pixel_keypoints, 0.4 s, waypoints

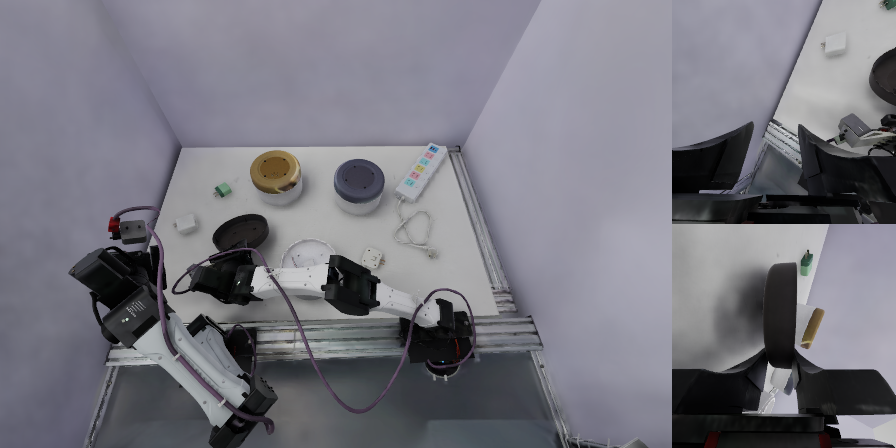R -279 70 851, -33 -47 82, -17 -82 -54, 35. L -466 119 641, -60 -25 76, 80 -10 60, 71. Camera 857, 2 -51 -86

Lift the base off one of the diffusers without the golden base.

R412575527410539510409532531 L296613501311571495262587487
